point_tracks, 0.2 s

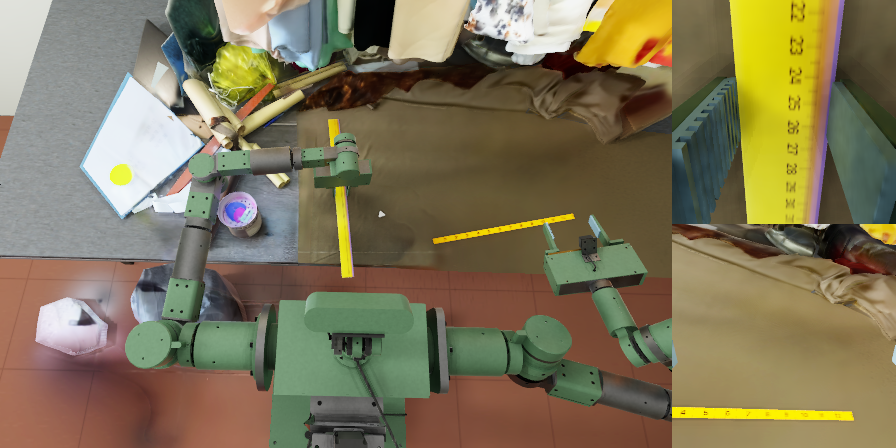R 504 6 869, 1 -73 68, 96 -18 -21, 86. L 14 -97 1203, -2 33 94, 100 -7 5, 34. Camera 1119, 2 -32 -95
0: (593.1, 272.0, 0.788)
1: (543.5, 230.9, 0.880)
2: (596.6, 222.2, 0.858)
10: (342.2, 173.3, 1.090)
11: (349.6, 190.8, 1.204)
12: (331.6, 192.0, 1.201)

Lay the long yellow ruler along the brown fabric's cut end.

0: (593.1, 272.0, 0.788)
1: (543.5, 230.9, 0.880)
2: (596.7, 222.2, 0.858)
10: (342.7, 173.2, 1.090)
11: (344.4, 191.1, 1.203)
12: (337.7, 191.6, 1.202)
